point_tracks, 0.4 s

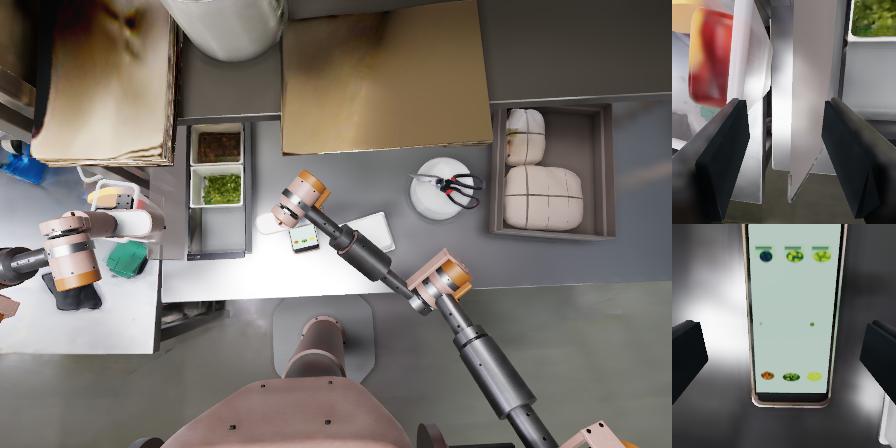R -103 -11 965, -4 1 100, 97 -23 4, 78. L -420 -2 815, -14 -2 99, 99 -3 14, 37. Camera 1030, 0 -14 -99
0: (291.7, 218.5, 0.845)
1: (276.5, 224.1, 0.963)
2: (314.2, 215.1, 0.966)
10: (115.9, 223.8, 0.696)
11: (154.1, 222.4, 0.819)
12: (125.9, 223.3, 0.811)

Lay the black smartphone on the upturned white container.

0: (298.4, 218.0, 0.857)
1: (279.1, 224.2, 0.971)
2: (316.5, 215.9, 0.982)
10: (116.0, 223.9, 0.696)
11: (154.0, 222.4, 0.819)
12: (126.1, 223.3, 0.811)
